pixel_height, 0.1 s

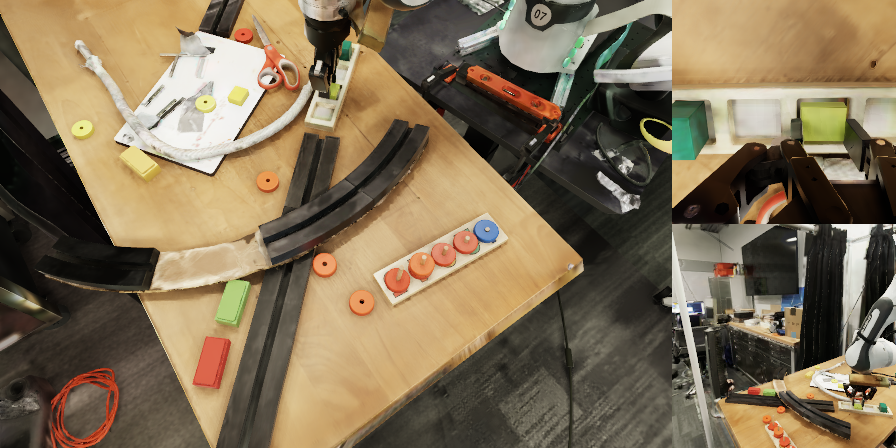R -16 608 603, 1 100 0, -25 0 -97, 31. Camera 635, 0 89 46, 100 0 0

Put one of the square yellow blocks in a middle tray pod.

R327085027500500500469
